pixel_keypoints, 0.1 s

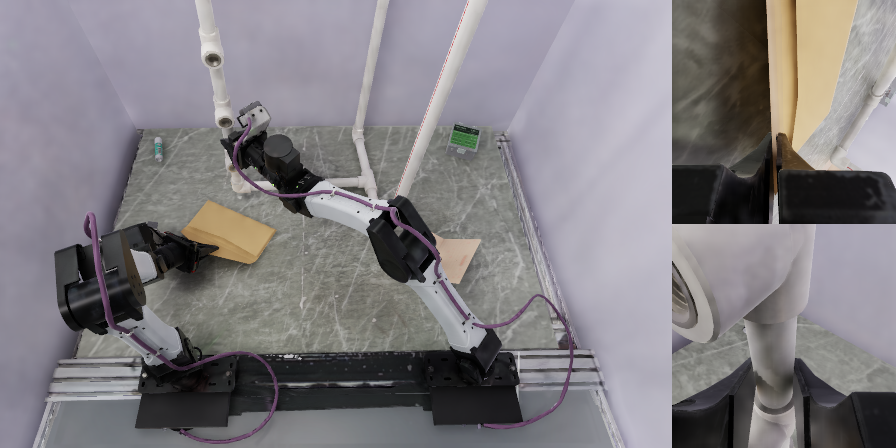R -246 -198 937, -72 -64 27, 69 -59 43, 25. L -316 63 1029, 36 -26 90, 29 -88 -37, 2. Camera 944, 2 -52 -85

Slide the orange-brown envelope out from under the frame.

R429419500391375506398369494 L343562499377533499377540496
